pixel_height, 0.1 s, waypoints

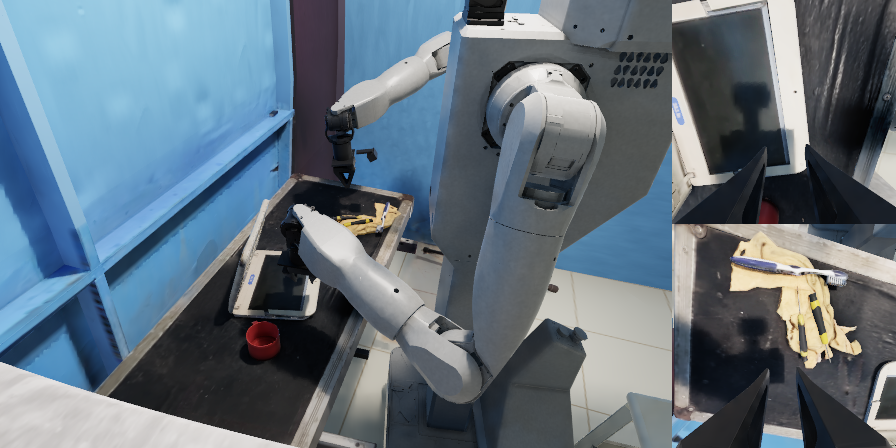R 35 690 1244, 14 99 -1, -9 0 -100, 28. L -80 748 849, 2 97 23, 98 3 -21, 40. Camera 824, 0 56 83, 100 0 0

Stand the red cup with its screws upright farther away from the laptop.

R347182135499500500501 L297292080503509495501
